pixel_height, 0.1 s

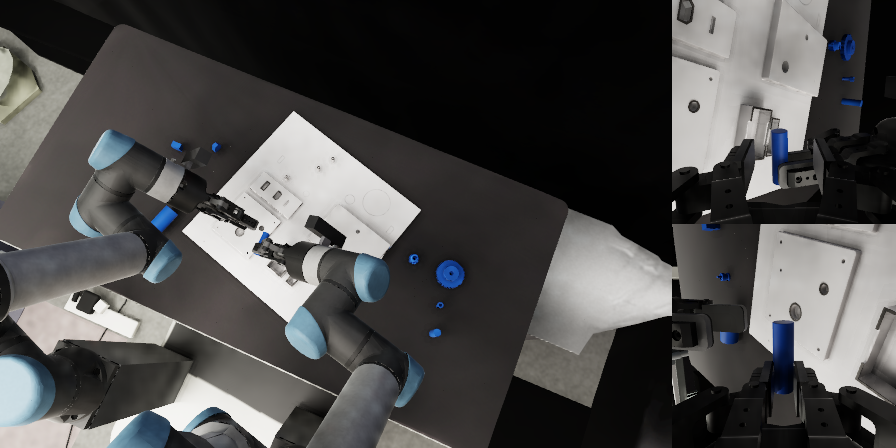R -145 1029 200, -72 63 29, 57 78 -26, 13. L -182 1005 255, 76 57 -32, 53 -82 -22, 41. Camera 1130, 0 97 24, 100 0 0

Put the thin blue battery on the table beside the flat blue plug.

R261245111506500506487 L245222126500500500500
